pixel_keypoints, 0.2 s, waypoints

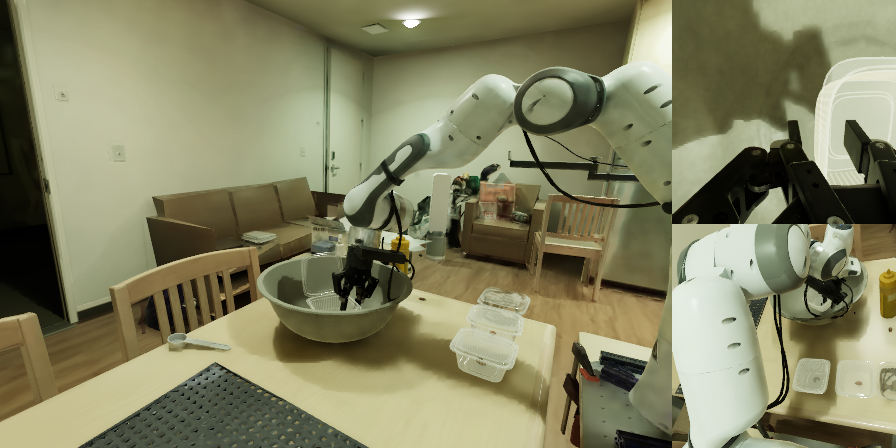R 38 226 917, -19 98 0, -87 -17 -45, 37. Camera 463, 2 -97 -23

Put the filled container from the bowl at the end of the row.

R524559500525625502505623498
